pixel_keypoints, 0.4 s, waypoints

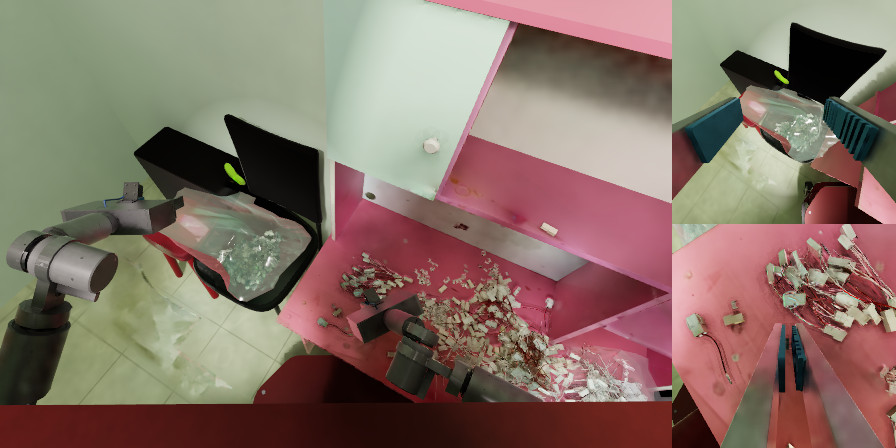R 78 209 815, -22 10 97, 90 -37 24, 6. L -378 -46 685, -1 -27 96, 100 -2 0, 74. Base. Camera 846, 0 -54 -84

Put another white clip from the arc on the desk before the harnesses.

R546640530527628527533624525 L290488500 B500500500
